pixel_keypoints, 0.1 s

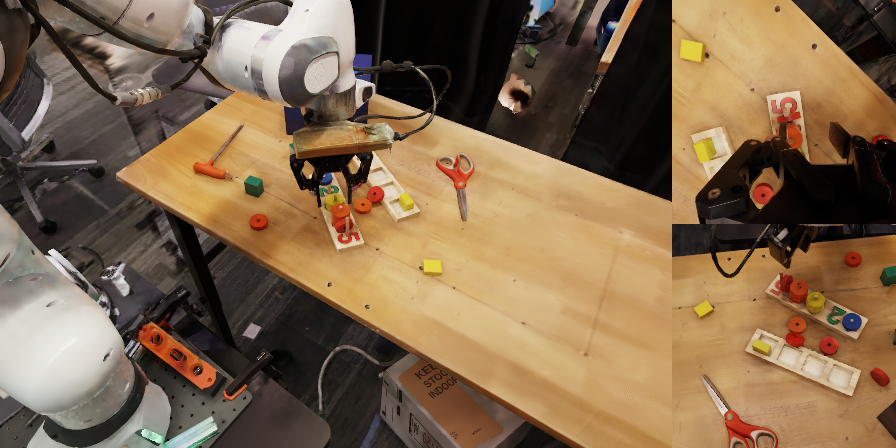R -4 -44 835, 6 78 62, -99 12 -6, 46. Camera 698, 0 -67 -75

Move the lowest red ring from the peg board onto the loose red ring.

R498373524525461514483473504
